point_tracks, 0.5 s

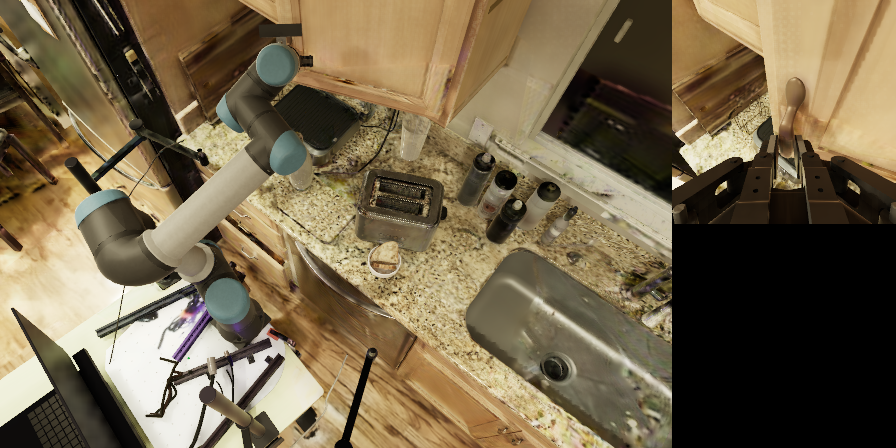R -119 -403 1142, -2 -35 94, 100 -4 1, 15. Camera 1435, 0 -46 -89
0: (284.0, 62.6, 1.030)
1: (281.0, 61.6, 1.142)
2: (295.0, 61.1, 1.142)

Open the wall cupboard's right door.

0: (284.2, 76.4, 1.011)
1: (280.4, 74.4, 1.122)
2: (288.6, 73.5, 1.123)
